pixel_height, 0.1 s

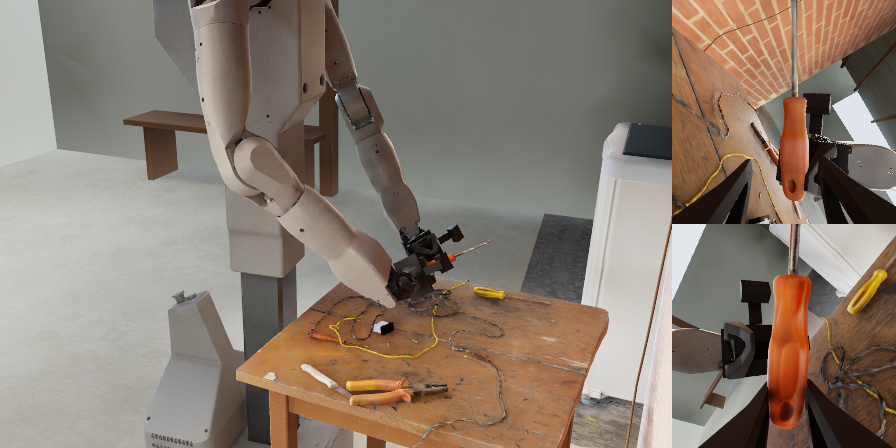R 229 754 1735, 49 12 87, 45 81 -37, 24. L 261 748 1782, 18 -13 -97, -50 -87 2, 47. Base. Camera 886, 0 34 94, 100 0 0

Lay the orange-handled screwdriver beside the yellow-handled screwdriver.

R427269132500500500476 L442261144499501500501 B500500500
